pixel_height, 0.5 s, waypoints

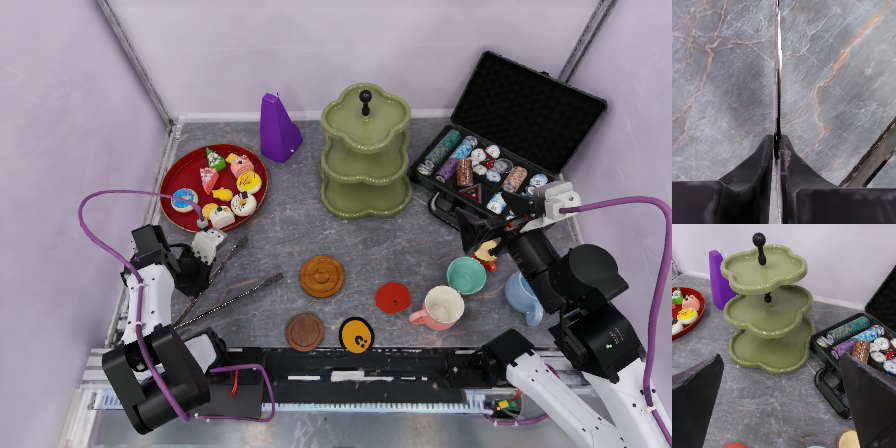R 225 576 359, -36 -4 93, 93 4 36, 87. L -341 901 356, 25 87 42, 83 3 -55, 4. Camera 954, -3 87 49, 100 3 0

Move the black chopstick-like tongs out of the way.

R485204378 L211288029499503496496
